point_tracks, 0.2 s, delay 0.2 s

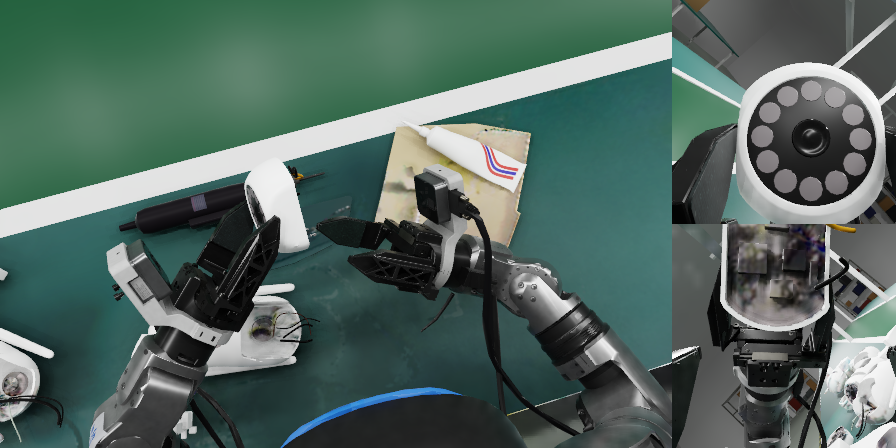R 6 18 509, -89 -18 -43, -36 -33 88, 81. L -65 -5 462, 51 -86 -3, 40 27 -88, 62. Camera 691, 0 -31 -95
0: (447.3, 263.4, 0.561)
1: (364.8, 265.0, 0.465)
2: (324.2, 225.6, 0.553)
10: (185.6, 341.0, 0.466)
11: (273.2, 232.6, 0.426)
12: (245.9, 206.6, 0.498)

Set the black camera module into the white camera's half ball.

0: (491.2, 289.4, 0.569)
1: (380.7, 335.9, 0.526)
2: (370.6, 249.6, 0.590)
10: (157.5, 338.0, 0.472)
11: (275.7, 256.9, 0.474)
12: (255.5, 234.6, 0.503)
